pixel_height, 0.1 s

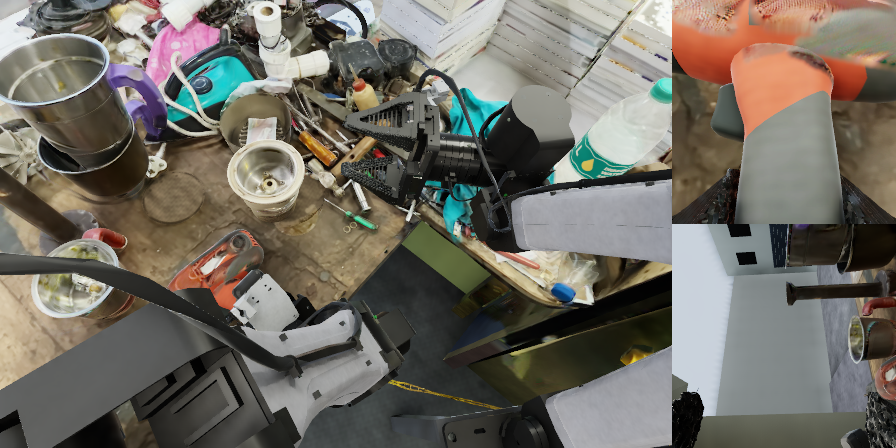R 36 369 278, -99 0 11, 0 100 -5, 84. L -91 552 118, -62 62 48, 64 6 76, 43. Camera 633, 4 90 43, 100 -4 0

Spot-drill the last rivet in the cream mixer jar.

R353148264500500500501 L262314056511506502457
